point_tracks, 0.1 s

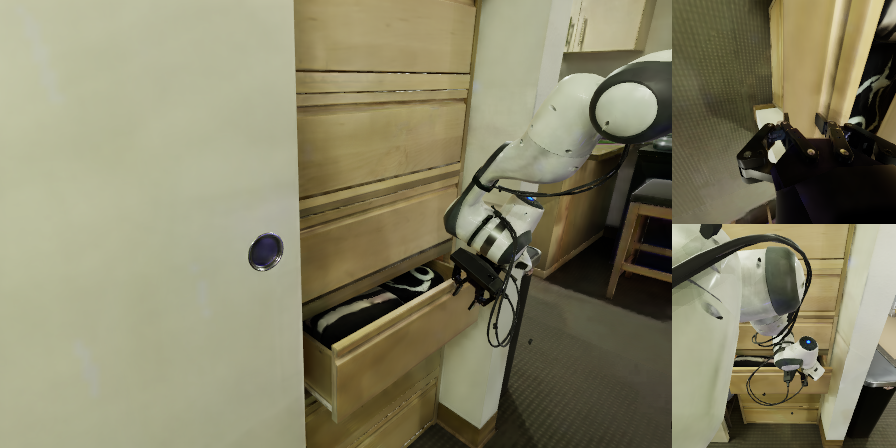R 352 208 1087, -25 77 59, -62 -60 51, 50. Camera 737, 0 -94 -35
0: (484.3, 269.0, 1.016)
1: (473.8, 308.5, 1.069)
2: (454.0, 290.9, 1.105)

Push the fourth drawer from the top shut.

0: (462.6, 265.3, 1.067)
1: (450.1, 301.3, 1.127)
2: (432.8, 283.3, 1.159)
